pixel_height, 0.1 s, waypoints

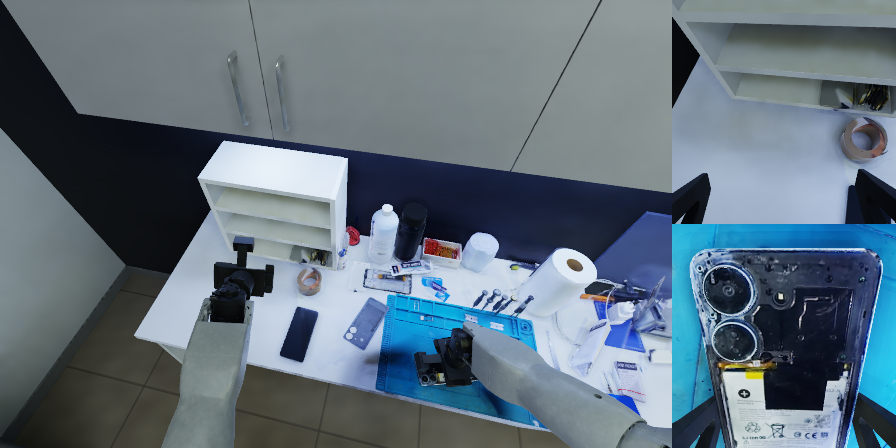R 310 988 283, 0 100 0, -8 0 100, 77. L -222 717 446, -7 60 79, 99 13 -1, 89. Base. Camera 1002, 0 77 64, 100 0 0

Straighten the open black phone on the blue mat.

R446367023500500500490 L249268285 B500500500
